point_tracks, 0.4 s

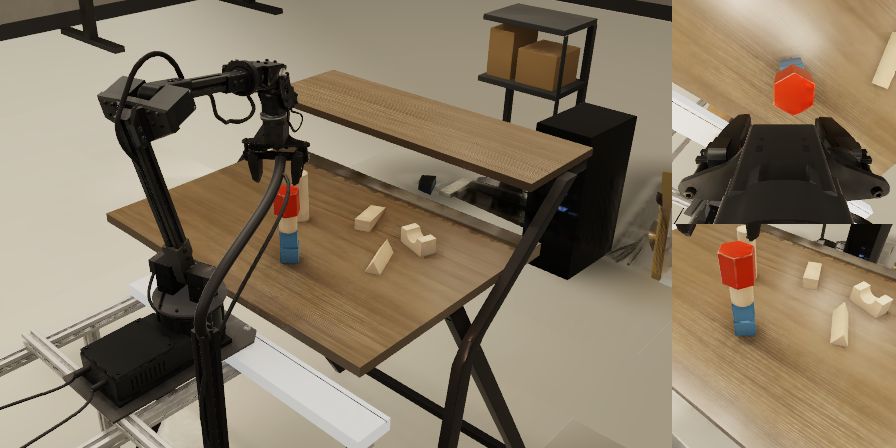R -91 -76 1211, 1 86 50, 99 7 -13, 50. Camera 680, 0 -88 -48
0: (273.4, 101.0, 1.151)
1: (254.9, 173.3, 1.216)
2: (299.3, 176.2, 1.207)

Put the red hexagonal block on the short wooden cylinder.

0: (272.6, 100.9, 1.150)
1: (253.6, 173.3, 1.215)
2: (298.7, 176.2, 1.205)
